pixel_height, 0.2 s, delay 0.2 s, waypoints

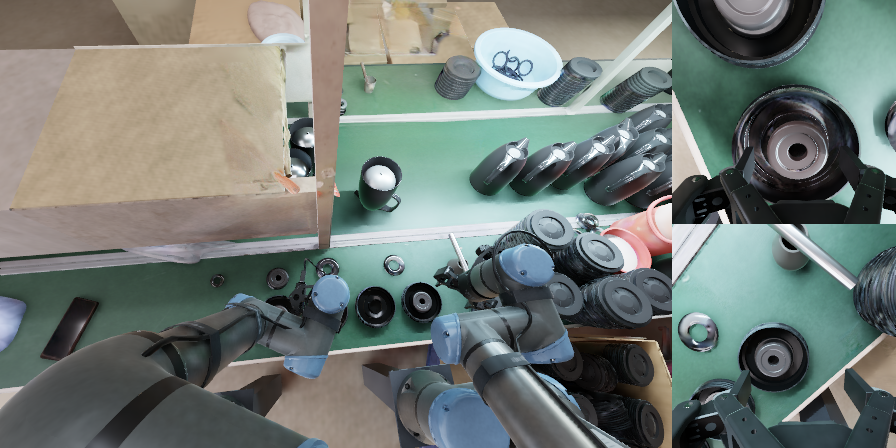R 361 757 126, -1 100 -1, 78 0 -63, 87. L 18 862 92, -1 100 0, 15 0 99, 81. Camera 896, 5 91 40, 100 -5 0

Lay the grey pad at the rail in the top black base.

R456293152501500500499 L328310045500500500501
